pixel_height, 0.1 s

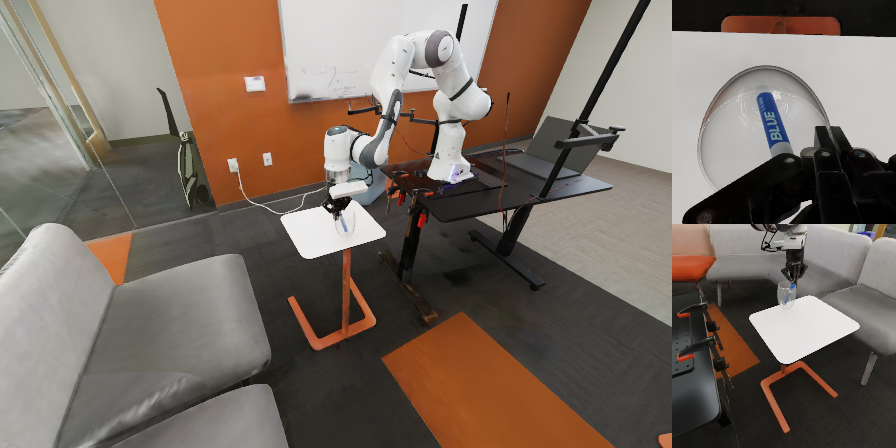R 2 567 866, 0 100 1, -91 0 -42, 5. Camera 691, 0 57 82, 100 0 0

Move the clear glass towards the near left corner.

R339214136499501499495
